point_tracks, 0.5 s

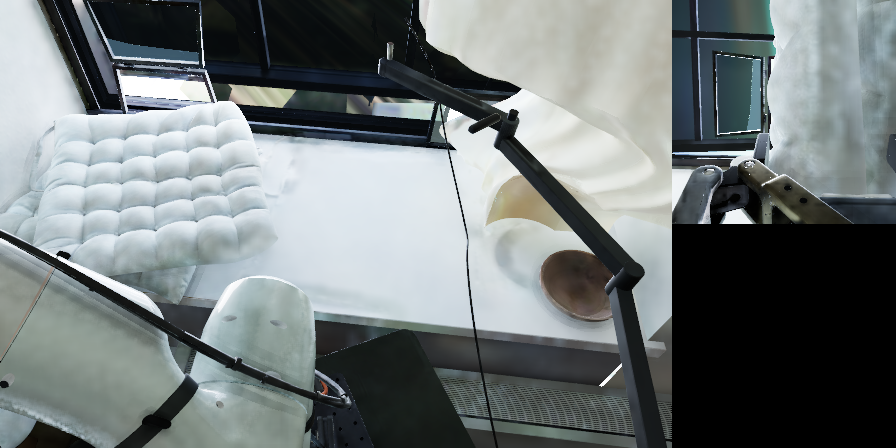R -465 77 927, 32 -74 59, 1 63 78, 85. Camera 849, 0 -64 -77
0: (30.8, 324.2, 0.856)
1: (63.8, 249.8, 0.887)
2: (87.1, 283.1, 0.968)

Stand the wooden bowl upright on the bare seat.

0: (30.3, 323.9, 0.852)
1: (62.3, 248.9, 0.880)
2: (86.7, 281.2, 0.962)
